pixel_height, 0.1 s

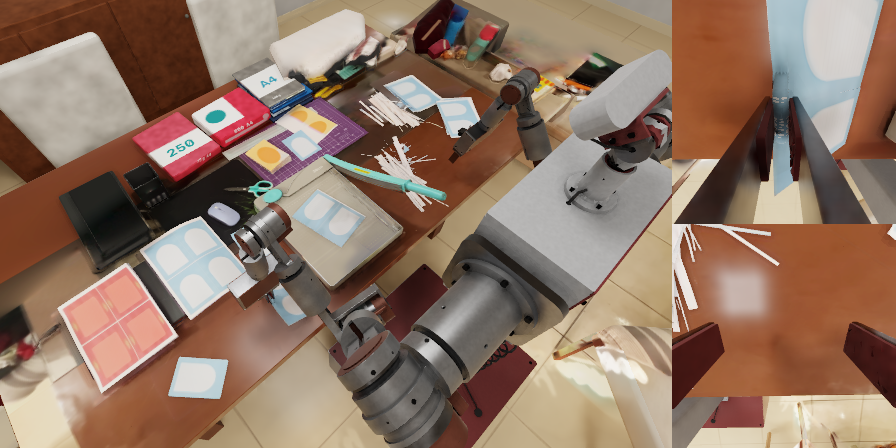R 443 948 903, -16 97 17, 75 1 66, 84. L -178 946 371, -1 100 1, 74 0 67, 8. Camera 1043, 0 84 54, 100 -1 0

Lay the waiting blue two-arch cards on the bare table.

R461152097500500500500 L264307060500500500492
